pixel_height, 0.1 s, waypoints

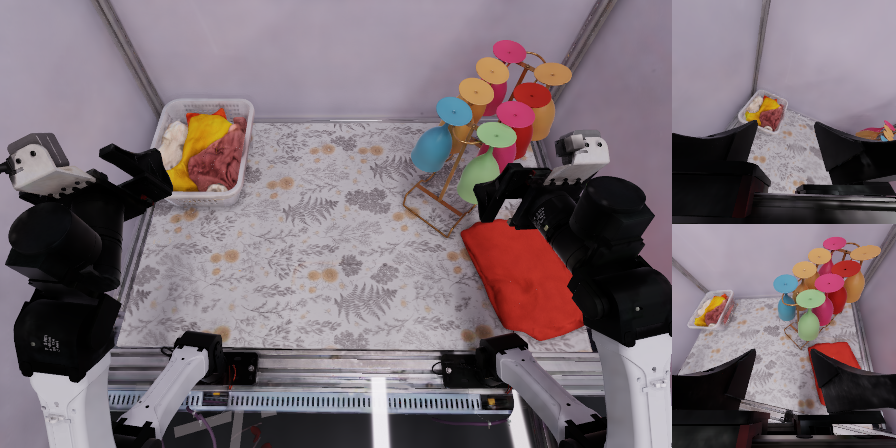R 266 531 375, -17 26 95, 97 18 13, 89. L -314 448 360, -20 -1 98, 92 -33 19, 91. Camera 936, -2 86 50, 100 2 0

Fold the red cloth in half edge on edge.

R516204374488516506493
